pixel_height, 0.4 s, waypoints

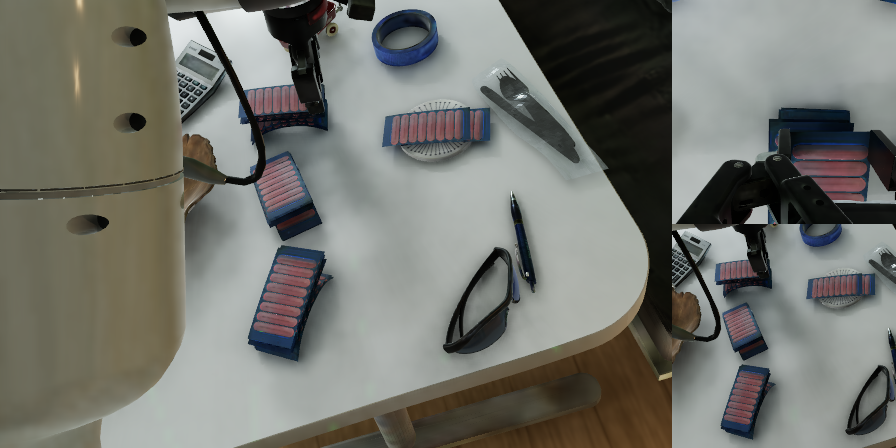R -203 664 723, -9 100 -2, 4 -2 -100, 56. Camera 717, -21 78 59, 97 25 0

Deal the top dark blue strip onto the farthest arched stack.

R319091044502502499513
